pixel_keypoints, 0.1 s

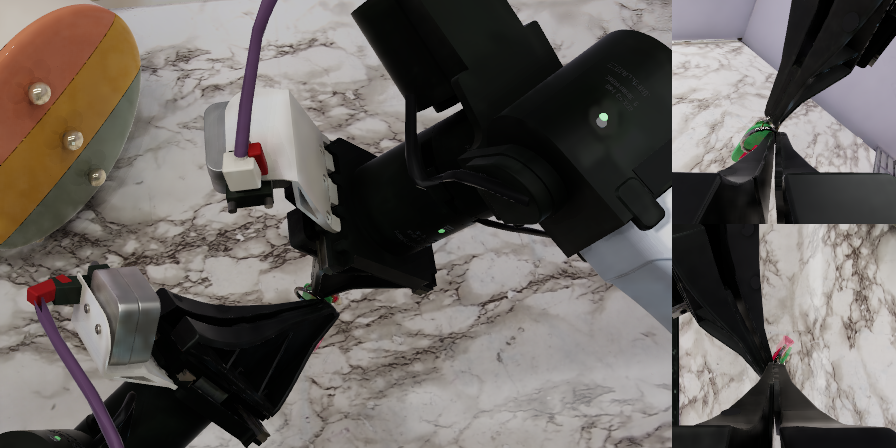R -11 35 517, -72 39 57, -11 -88 46, 2. L -19 61 531, 71 -70 9, 54 46 -70, 4. Camera 754, -2 -38 -92

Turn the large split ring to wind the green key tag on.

R631473499484598501482564497 L329804508477651505464624497
